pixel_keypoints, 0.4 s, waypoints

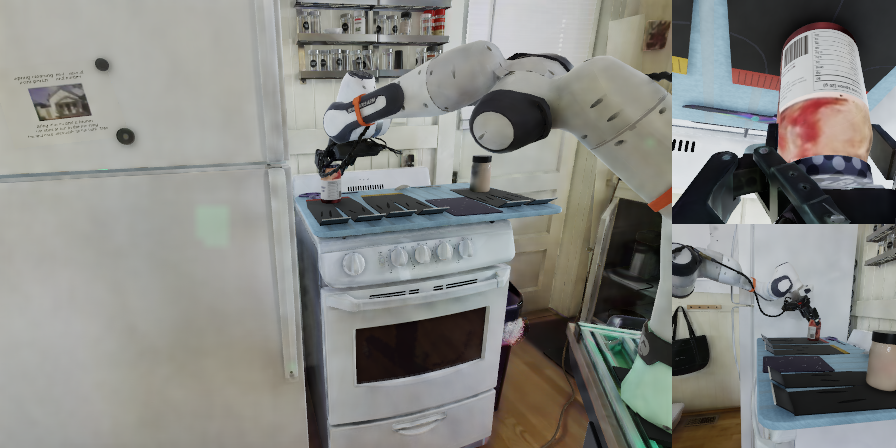R -15 -166 1146, -23 64 73, -89 15 -42, 66. Camera 311, -4 -96 -28

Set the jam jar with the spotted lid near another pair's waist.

R504384499510425503481431495
